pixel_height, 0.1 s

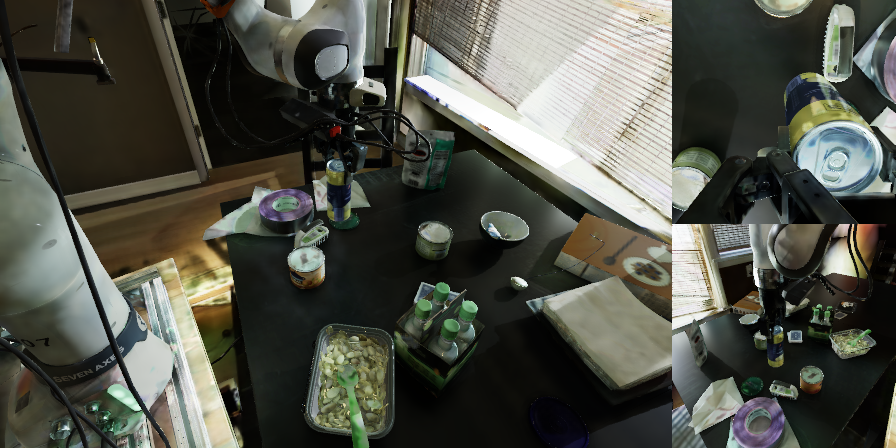R 2 419 668, -1 100 3, -68 -3 73, 58. Camera 641, -1 65 76, 100 1 0

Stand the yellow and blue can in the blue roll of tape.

R309161226497501499460
